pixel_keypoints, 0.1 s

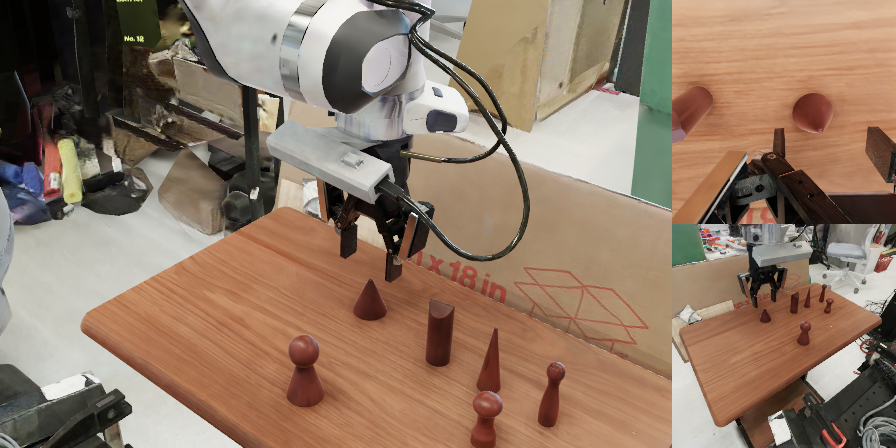R 39 41 913, -2 85 53, -74 -37 56, 62. Camera 580, 0 -85 -52

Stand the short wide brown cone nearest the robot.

R539414505563577504511537503
